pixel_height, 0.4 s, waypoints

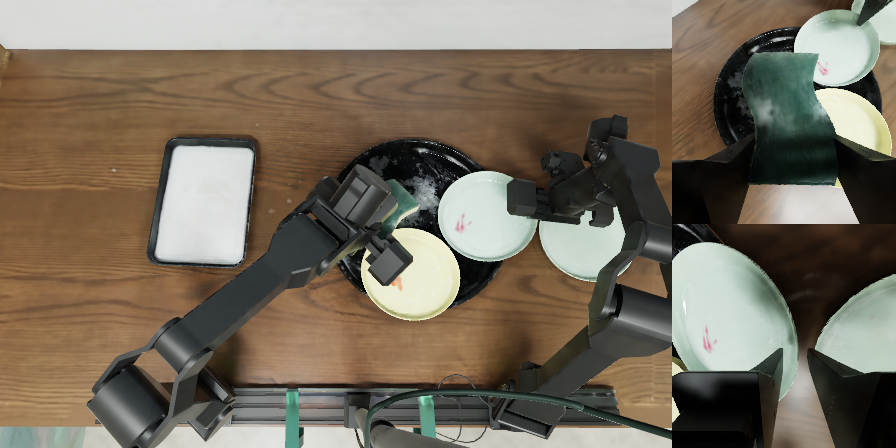R 376 849 307, -16 99 4, 98 16 -8, 22. L 59 757 256, 41 83 38, 68 1 -74, 56. Camera 910, 0 95 32, 100 0 0

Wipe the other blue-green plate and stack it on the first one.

R536216057500500500478 L373226153499501501496
